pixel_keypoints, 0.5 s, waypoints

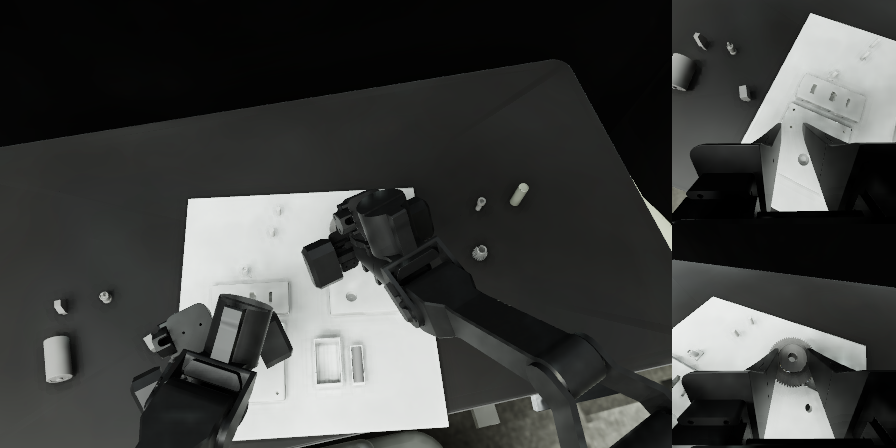R 21 2 769, -36 -33 87, 89 -40 21, 29. L -166 170 686, -27 -4 96, 88 -42 23, 25. Camera 758, 0 -45 -89

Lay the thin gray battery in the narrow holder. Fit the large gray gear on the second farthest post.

R476533518428508506450484508 L319727527331671520300705514
